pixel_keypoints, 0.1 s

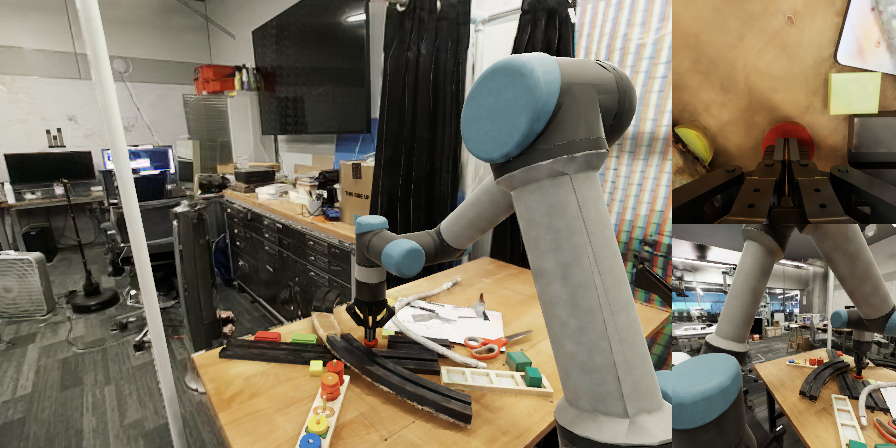R 87 279 887, 2 97 26, 98 3 -18, 1. Camera 524, -2 -97 -25

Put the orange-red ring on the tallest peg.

R534597500522659503546663495
